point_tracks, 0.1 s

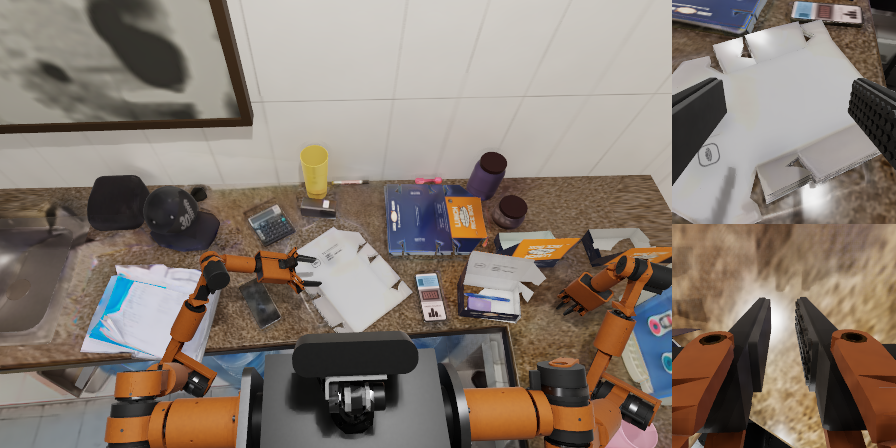R 688 255 1222, 6 48 87, 66 64 -40, 16. L -57 143 1206, 80 15 58, 22 83 -52, 71. Camera 1257, -1 -53 -85
0: (583.1, 295.3, 1.117)
1: (559.0, 304.2, 1.229)
2: (569.5, 312.7, 1.215)
10: (281.5, 268.4, 1.136)
11: (319.9, 285.9, 1.182)
12: (313.9, 258.7, 1.229)

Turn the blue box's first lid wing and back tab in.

0: (585.4, 281.8, 1.151)
1: (560.1, 293.1, 1.261)
2: (569.9, 302.8, 1.244)
10: (281.5, 268.4, 1.136)
11: (320.0, 286.1, 1.182)
12: (313.9, 258.5, 1.230)
